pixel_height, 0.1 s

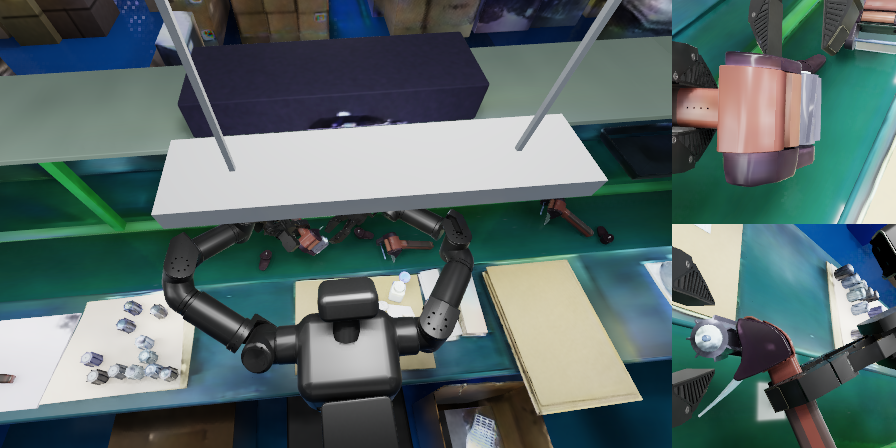R -37 1138 655, -71 60 -36, -29 22 93, 58. L -146 1138 690, 45 78 44, -71 61 -36, 31. Camera 1347, -1 85 53, 100 1 0

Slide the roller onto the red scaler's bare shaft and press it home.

R342231221505502495510 L301229213494490493469
